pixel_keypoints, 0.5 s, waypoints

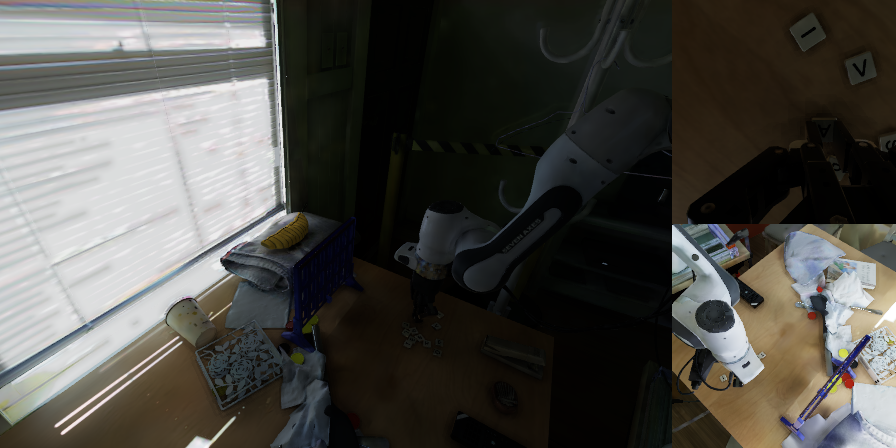R 223 250 885, -4 84 54, 14 54 -83, 17. Camera 697, 4 -84 -53

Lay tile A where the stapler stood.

R608678219591728234600739250
